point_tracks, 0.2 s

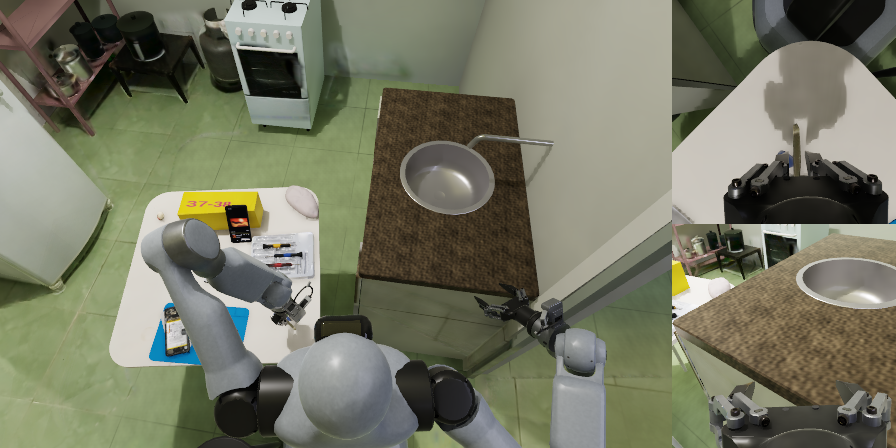R 444 196 1131, -36 -32 88, 90 -38 23, 90. L -161 331 1311, 2 52 85, -65 65 -38, 19. Camera 1317, -2 -52 -85
0: (519.8, 312.2, 1.025)
1: (472.6, 298.9, 1.118)
2: (502.9, 283.2, 1.143)
10: (283.6, 309.7, 1.208)
11: (284.5, 325.7, 1.303)
12: (292.5, 317.2, 1.318)

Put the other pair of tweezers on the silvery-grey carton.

10: (284.3, 310.5, 1.211)
11: (285.2, 326.3, 1.306)
12: (292.9, 318.0, 1.320)
